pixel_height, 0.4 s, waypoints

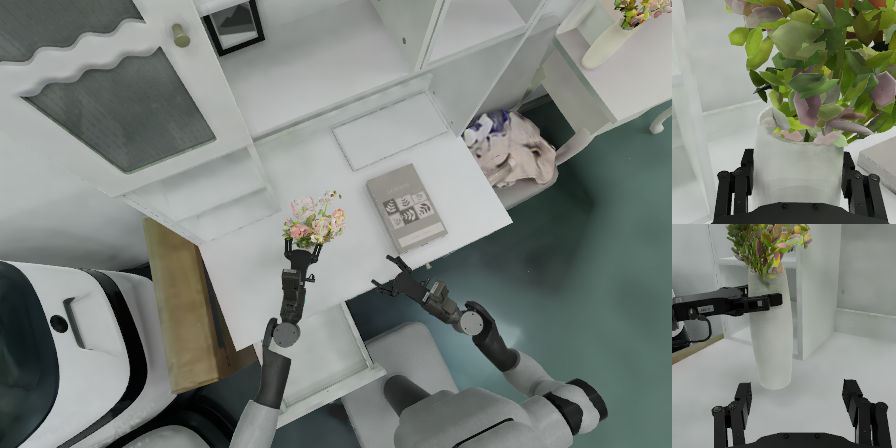R 139 990 148, -84 -3 54, 54 1 84, 72. L -73 971 239, 15 -1 99, 99 0 -15, 62. Camera 1200, 1 96 27, 100 -1 0

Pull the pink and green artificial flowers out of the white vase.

R363273237502490504501 L296254227500519501459
